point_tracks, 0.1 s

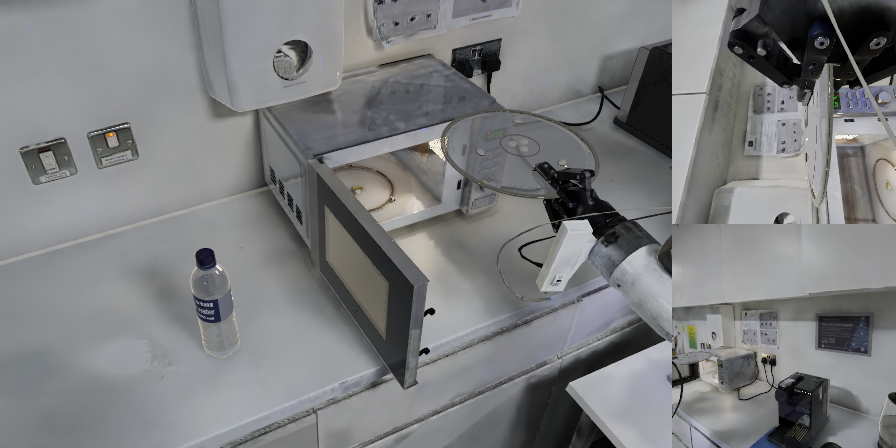R 333 -84 1018, -42 -67 62, -6 70 71, 9. Camera 877, -1 -77 -63
0: (591.5, 221.3, 0.944)
1: (544.5, 165.2, 1.008)
2: (539.3, 178.7, 1.028)

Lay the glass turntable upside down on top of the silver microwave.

0: (593.2, 217.7, 0.946)
1: (546.3, 161.9, 1.009)
2: (542.4, 171.0, 1.023)
